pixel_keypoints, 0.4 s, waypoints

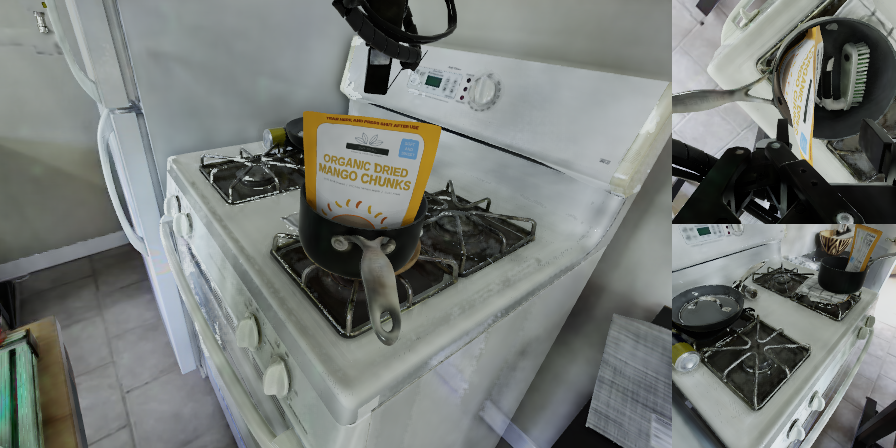R 40 -142 342, -7 85 52, 11 -51 85, 53. Camera 348, 4 -85 -53

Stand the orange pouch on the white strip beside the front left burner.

R544188614531386662532375536
